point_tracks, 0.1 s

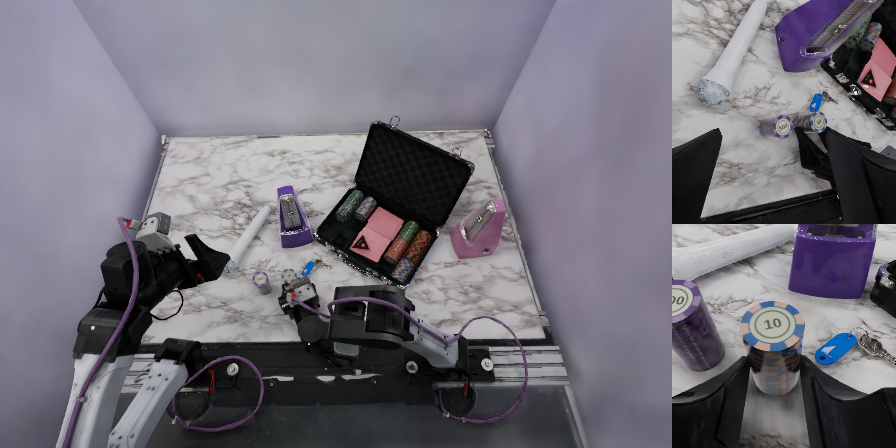R -116 159 921, -41 -76 50, 91 -37 20, 39. L -277 77 759, 27 -47 84, 89 -22 -41, 84. Camera 905, -2 -50 -86
0: (309.2, 325.3, 0.861)
1: (281.6, 288.6, 0.915)
2: (302.5, 279.7, 0.927)
10: (171.4, 294.6, 0.658)
11: (226.6, 255.1, 0.737)
12: (191.2, 263.5, 0.780)

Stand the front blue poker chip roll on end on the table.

0: (307.5, 326.7, 0.861)
1: (282.6, 289.2, 0.918)
2: (296.5, 282.8, 0.925)
10: (171.4, 294.6, 0.657)
11: (226.6, 255.1, 0.737)
12: (191.2, 263.5, 0.780)
